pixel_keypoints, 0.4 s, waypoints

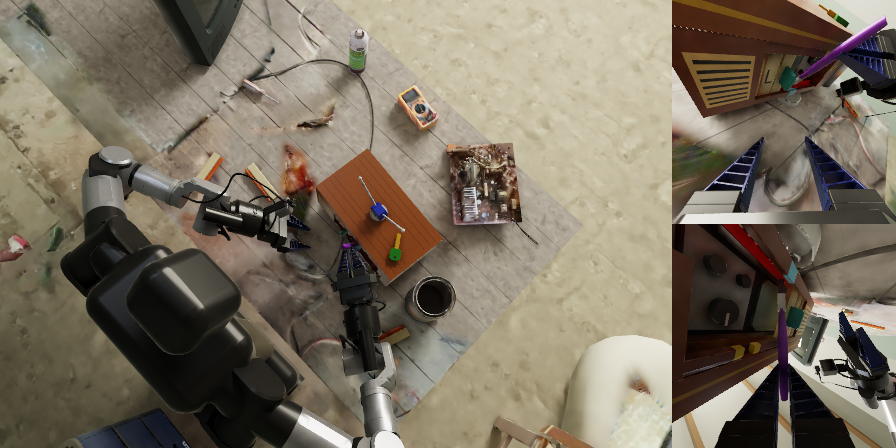R 33 64 1317, -13 -91 38, -92 25 29, 13. L -80 39 1417, 87 25 43, 6 80 -59, 61. Camera 1451, -1 -22 -97

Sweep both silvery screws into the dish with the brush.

R514610484510541486504544483 L433505500472536502471505498
